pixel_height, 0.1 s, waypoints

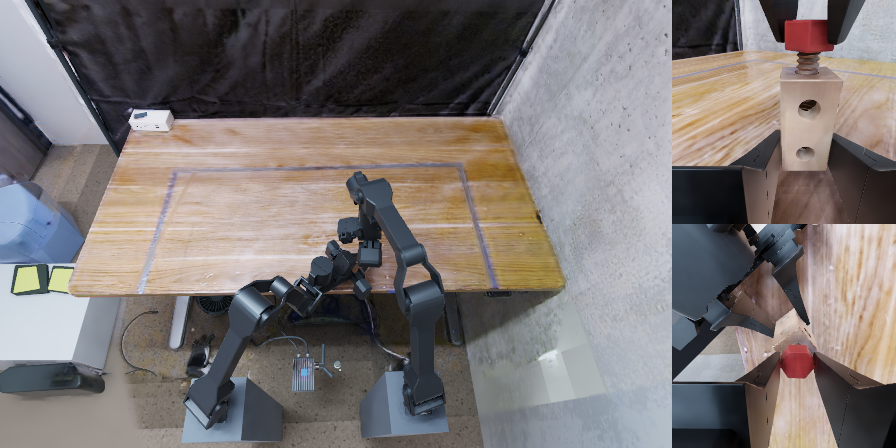R 115 867 465, 9 100 -3, 8 2 100, 20. L 111 941 465, 81 16 56, 57 0 -82, 25. Camera 980, 2 85 53, 100 -2 0

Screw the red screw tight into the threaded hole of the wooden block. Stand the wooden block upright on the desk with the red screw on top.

R371248108500500499490 L367259042500500500490
